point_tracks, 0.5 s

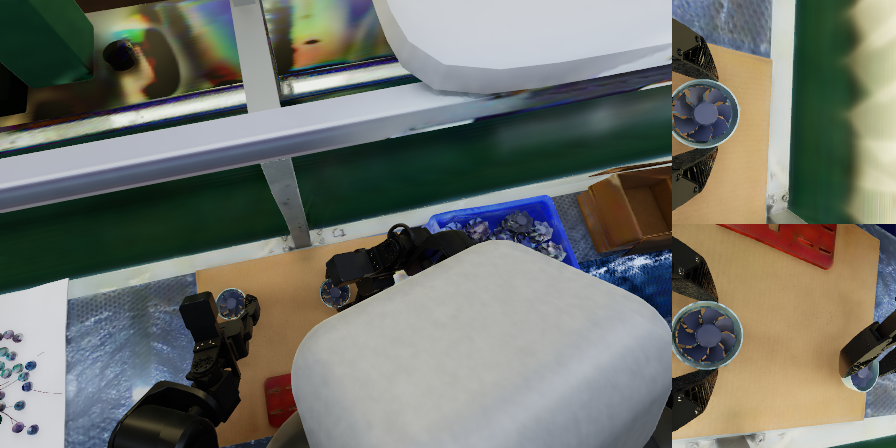R -5 151 786, -52 45 73, -34 -89 31, 65. L -225 167 779, -16 -35 92, 97 -23 8, 64. Camera 843, 0 -32 -95
0: (365.5, 274.4, 0.699)
1: (340.3, 312.3, 0.773)
2: (327.2, 275.2, 0.799)
10: (224.7, 336.4, 0.668)
11: (250.8, 296.3, 0.782)
12: (212.3, 305.9, 0.775)

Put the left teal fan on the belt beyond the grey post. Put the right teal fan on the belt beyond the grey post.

0: (388.1, 244.1, 0.694)
1: (350.5, 272.6, 0.776)
2: (352.1, 237.7, 0.802)
10: (258.9, 324.2, 0.639)
11: (291.3, 289.3, 0.750)
12: (253.6, 287.5, 0.751)
